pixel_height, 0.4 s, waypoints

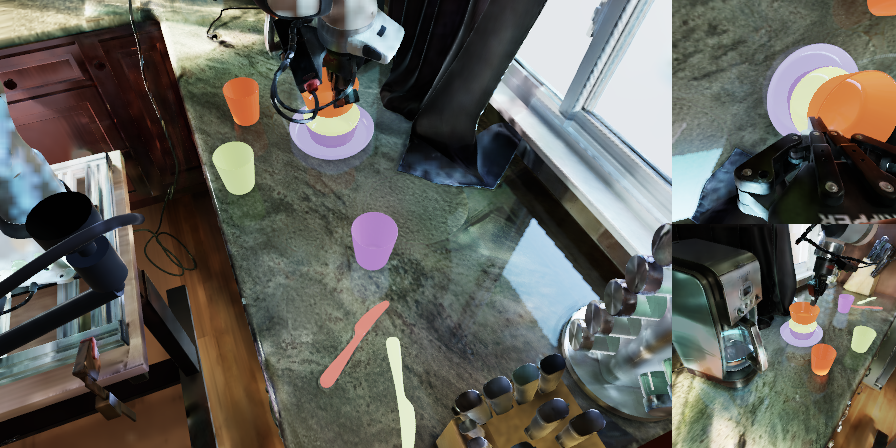R 0 545 704, -7 97 25, -31 -25 92, 2. Camera 679, -1 80 60, 100 1 0

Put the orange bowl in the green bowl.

R341103132499498502498
